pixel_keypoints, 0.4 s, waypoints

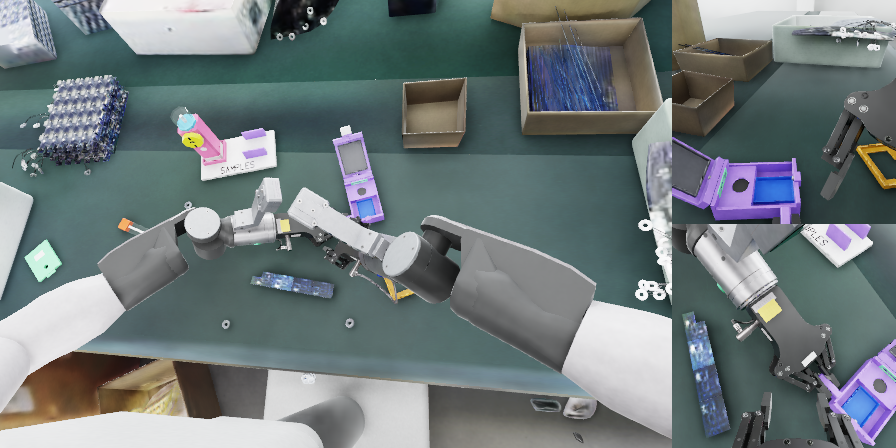R 2 26 704, -37 -9 92, 54 -83 14, 43. L 15 -8 780, 95 -9 28, 20 91 -37, 10. Camera 737, -18 -33 -92

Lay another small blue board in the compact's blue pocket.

R523590497491625487498569503 L448503500508501503506487498
